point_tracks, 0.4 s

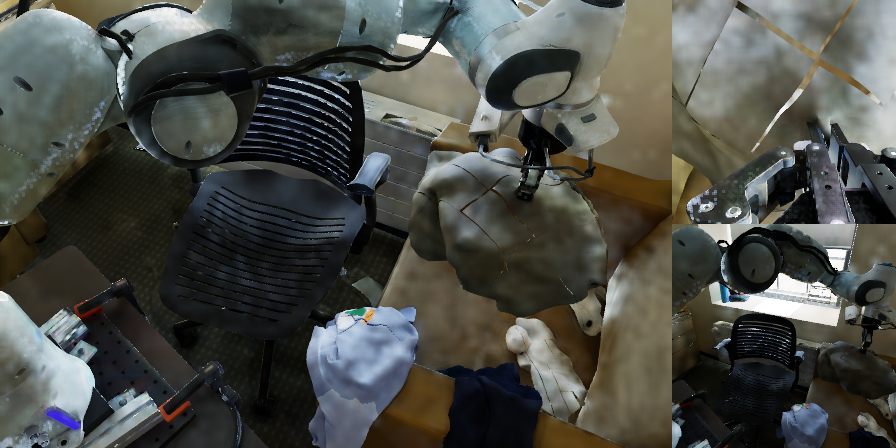R 312 -56 868, 6 61 79, 39 -74 55, 9. Camera 1070, 0 -63 -78
0: (545.0, 135.7, 0.773)
1: (524.5, 196.3, 0.860)
2: (527.9, 183.6, 0.876)

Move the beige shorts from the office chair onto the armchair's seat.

0: (536.0, 158.9, 0.816)
1: (519.4, 211.5, 0.907)
2: (521.7, 202.9, 0.917)
